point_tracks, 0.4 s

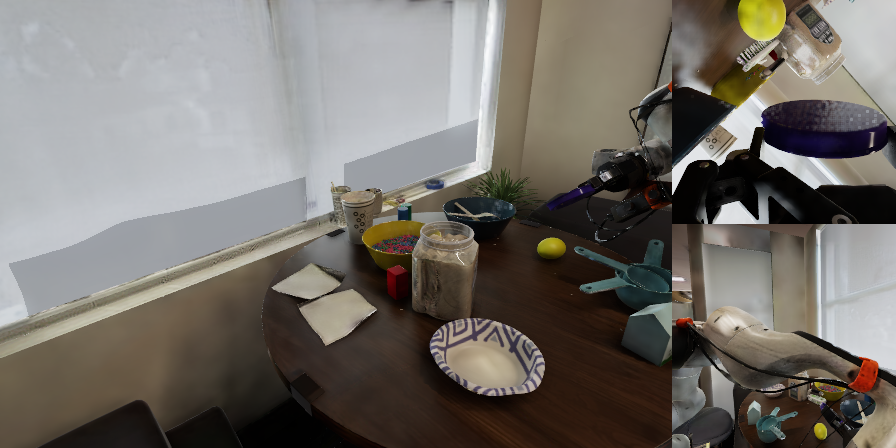R 523 -67 779, -90 34 -26, 12 -36 -92, 86. Camera 420, -9 -91 -39
0: (613.2, 176.7, 0.809)
1: (557.7, 203.6, 0.828)
2: (593.8, 182.2, 0.730)

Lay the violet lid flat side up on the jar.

0: (610.5, 168.3, 0.780)
1: (565.0, 203.6, 0.776)
2: (586.1, 167.9, 0.707)
